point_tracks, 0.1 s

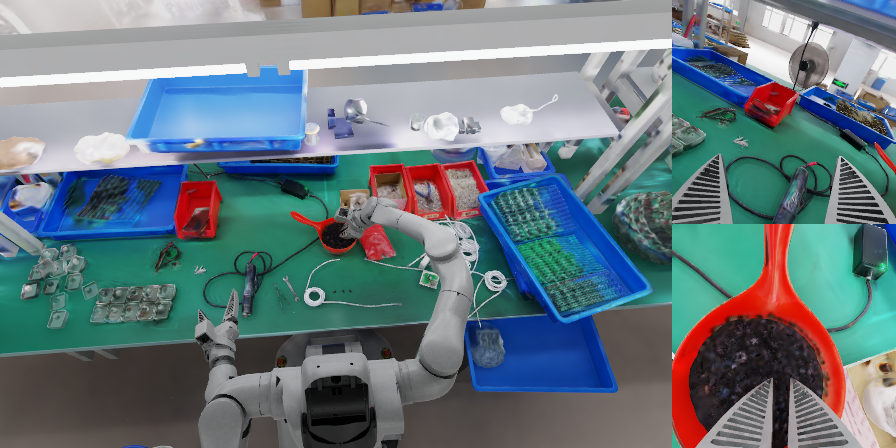R 29 37 1578, -33 26 91, 26 -90 35, 14. L -386 258 1242, -29 -55 79, 86 -52 -4, 119. Camera 1407, -2 -55 -84
0: (353.9, 225.6, 1.469)
1: (341.9, 236.8, 1.572)
2: (344.0, 229.3, 1.584)
10: (219.8, 330.9, 1.148)
11: (235.9, 292.0, 1.239)
12: (200.1, 313.5, 1.245)

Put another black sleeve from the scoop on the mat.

0: (353.5, 226.1, 1.474)
1: (341.6, 237.3, 1.576)
2: (343.8, 229.7, 1.589)
10: (219.8, 330.9, 1.148)
11: (236.0, 291.9, 1.239)
12: (200.1, 313.4, 1.245)
